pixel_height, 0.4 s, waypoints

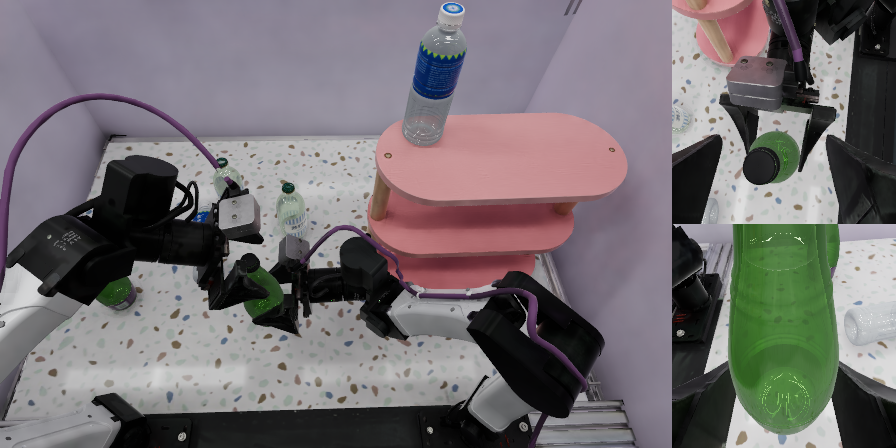R -120 667 279, -100 8 -3, -3 7 100, 68. L -103 537 279, 85 50 17, 20 -1 -98, 86. Camera 838, 1 84 55, 100 -2 0

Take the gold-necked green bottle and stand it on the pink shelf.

R258295185505499506459 L220275319499500501500
